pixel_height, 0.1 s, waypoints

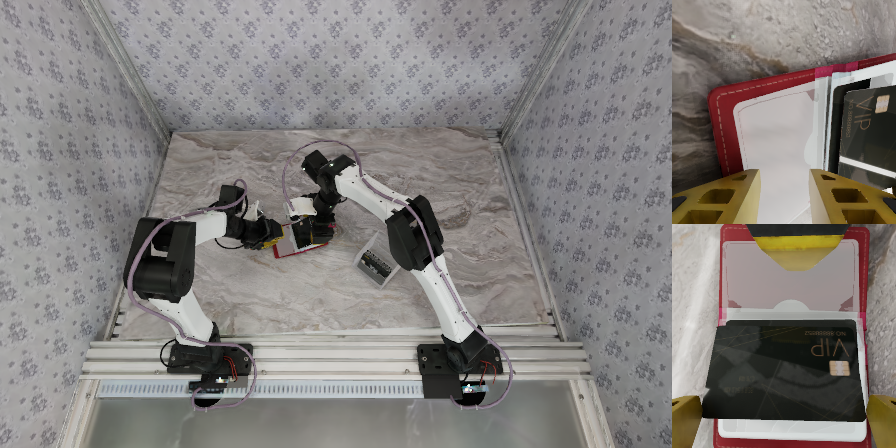R -69 903 513, -40 90 -15, -29 4 96, 84. L -164 931 491, 63 75 20, 73 -66 18, 23. Camera 955, 0 87 50, 100 0 0

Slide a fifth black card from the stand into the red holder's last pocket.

R309224064502500505497 L277241015496498505501
